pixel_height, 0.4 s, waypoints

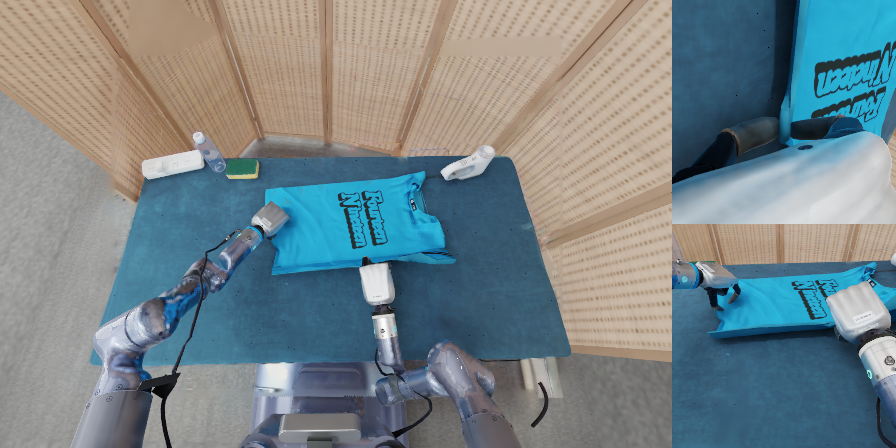R 109 797 170, -3 84 54, -13 -54 83, 7, tips 15 97 116, 1 107 146, -5 80 82, -21 79 76, -36 78 70. L -193 849 317, -1 100 1, 50 0 87, 28, tips -10 92 125, 5 118 150, 12 75 84, 26 81 77, 40 82 66. Camera 859, 1 93 37, 100 -1 0

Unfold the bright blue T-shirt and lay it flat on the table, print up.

R371269064500500500538t499493512i501514505m500500500 L277229013501499500532t501492509i498513503r500500500
